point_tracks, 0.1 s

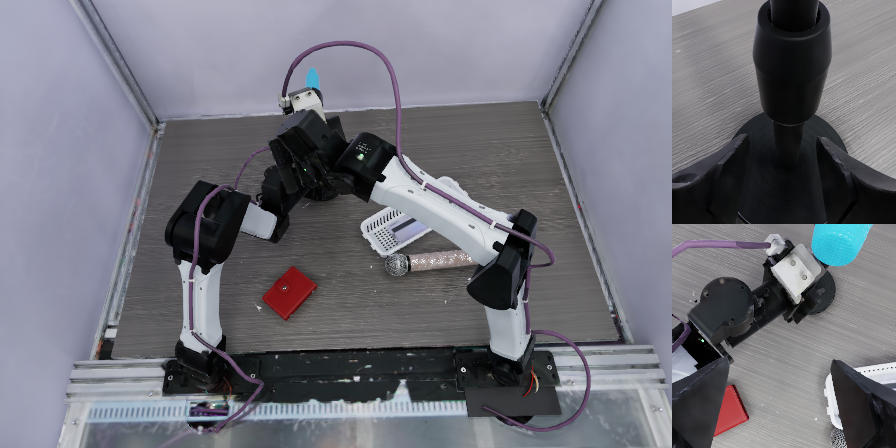R -49 -113 837, -29 -35 89, 91 -38 15, 75. L -43 -134 1123, 49 -65 58, 87 40 -29, 52. Camera 953, -5 -51 -86
0: (327.4, 181.2, 0.730)
1: (287.1, 173.9, 0.830)
2: (333.0, 155.8, 0.844)
10: (293.3, 200.8, 1.054)
11: (331.2, 176.8, 1.113)
12: (307.0, 166.6, 1.134)

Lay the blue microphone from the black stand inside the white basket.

0: (327.4, 181.2, 0.730)
1: (287.2, 173.9, 0.830)
2: (332.9, 155.9, 0.844)
10: (294.4, 200.6, 1.055)
11: (328.3, 175.1, 1.117)
12: (311.7, 168.1, 1.132)
